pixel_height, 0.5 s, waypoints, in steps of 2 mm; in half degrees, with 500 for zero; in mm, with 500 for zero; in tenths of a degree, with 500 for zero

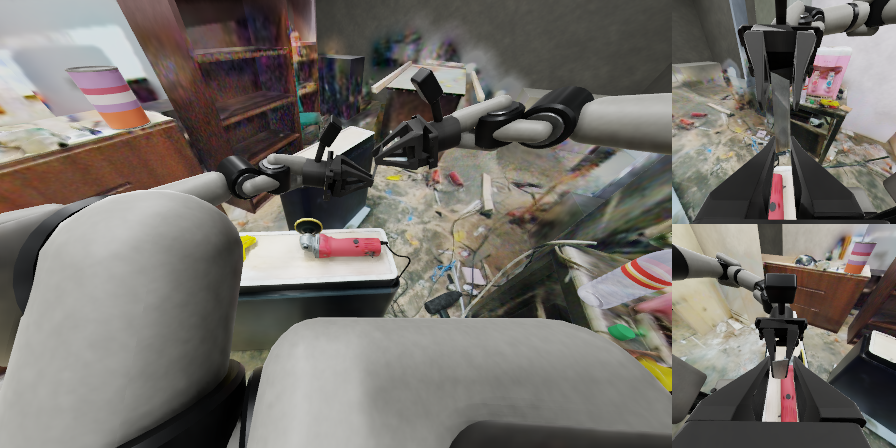R 88 170 356, -94 35 -1, 0 1 100, 29. L 70 222 351, 99 13 0, 0 -2 -100, 17. Base. Camera 1202, 1 71 70, 100 -1 0

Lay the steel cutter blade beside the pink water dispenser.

R379156516499499500480 L367179491500500500494 B500500501
